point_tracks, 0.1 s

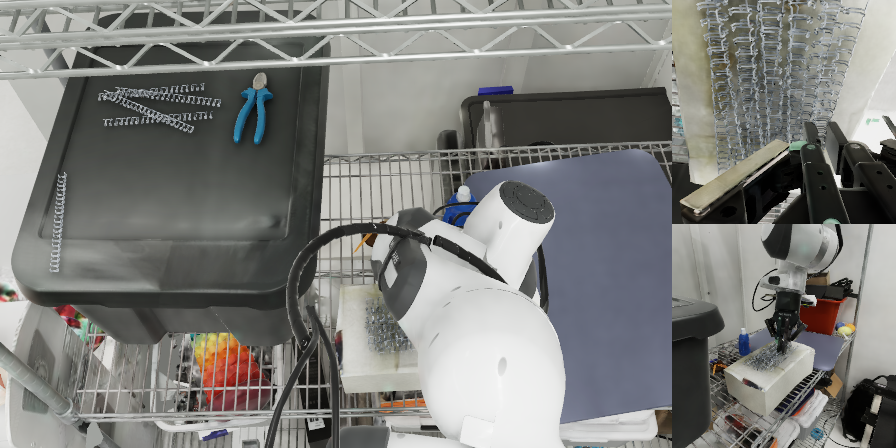R 137 167 1086, -23 57 79, 16 82 -54, 12. Camera 1150, -6 -54 -84
0: (454.6, 295.3, 0.992)
1: (423.4, 324.2, 1.095)
2: (428.3, 343.3, 1.078)

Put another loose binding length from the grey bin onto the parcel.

0: (454.5, 295.3, 0.992)
1: (421.9, 318.4, 1.100)
2: (429.8, 349.4, 1.072)
